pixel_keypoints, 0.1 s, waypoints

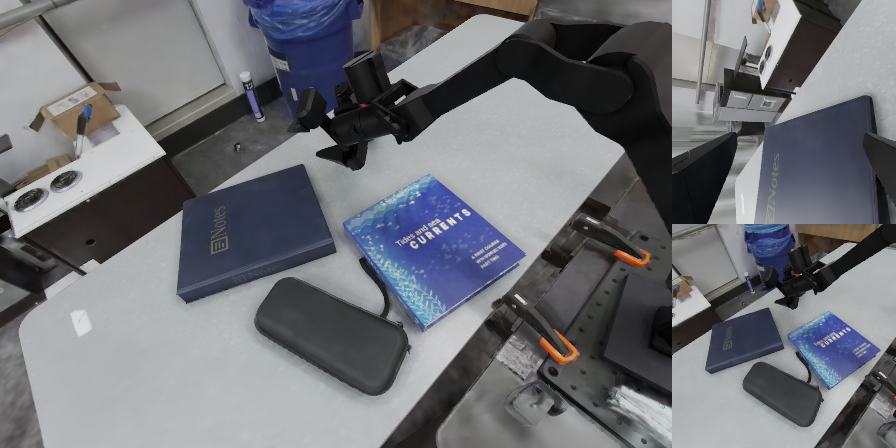R -59 -167 646, -80 7 60, 58 38 72, 84. Camera 516, -14 -59 -80

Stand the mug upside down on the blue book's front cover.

R526353486459352487492393491
